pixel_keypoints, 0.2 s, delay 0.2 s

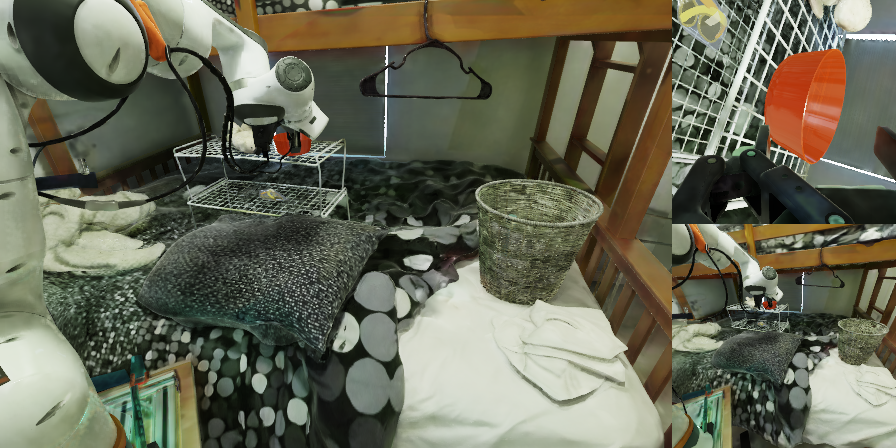R -130 -264 962, -15 6 99, -15 -99 4, 78. Camera 669, -6 -87 -48

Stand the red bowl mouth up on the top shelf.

done
